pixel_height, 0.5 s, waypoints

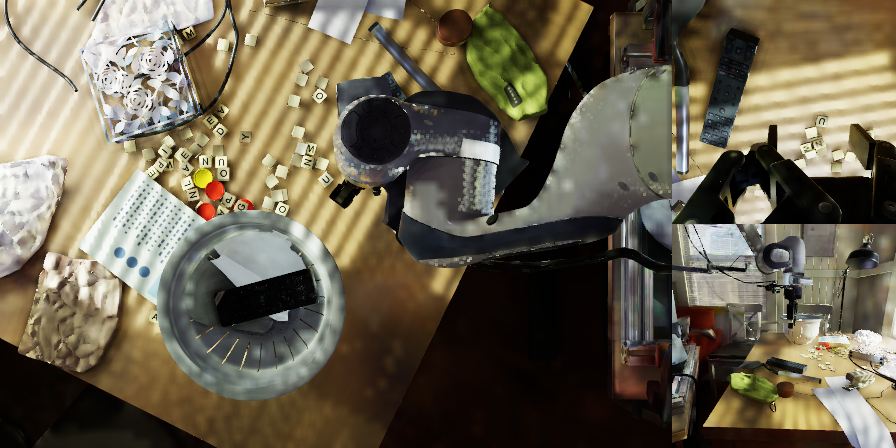R 44 1159 131, 1 100 1, -60 1 -80, 65. Camera 1313, 0 100 4, 100 0 0

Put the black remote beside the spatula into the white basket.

R410119080500540502495
